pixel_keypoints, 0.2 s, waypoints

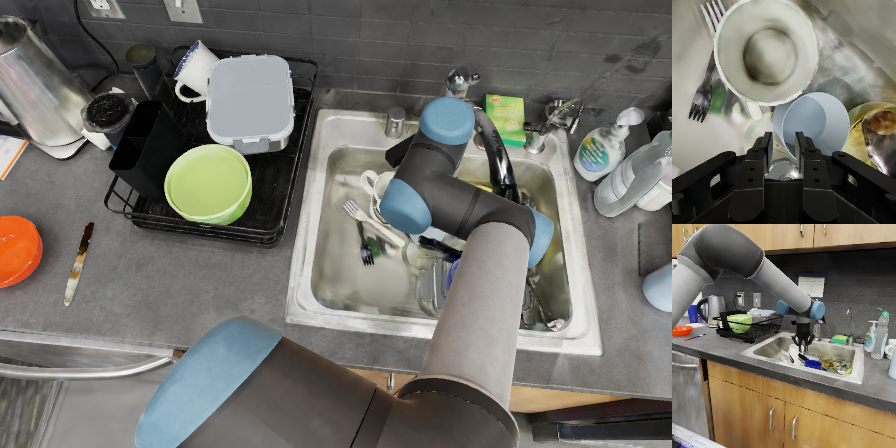R 175 -28 869, 6 42 91, 84 -51 18, 22. Camera 753, 0 -45 -89

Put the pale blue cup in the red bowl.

R593438508576492507594473508
